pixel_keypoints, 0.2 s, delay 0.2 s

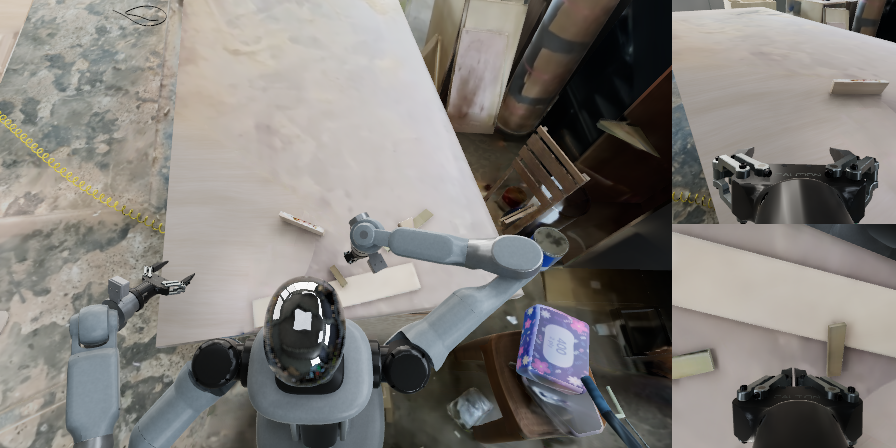R 60 124 1216, -10 32 94, -89 40 -23, 5. L -484 137 1114, 35 -37 86, 91 36 -21, 101. Camera 1996, 1 -46 -89

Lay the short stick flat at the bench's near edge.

R516541501520551503503563494
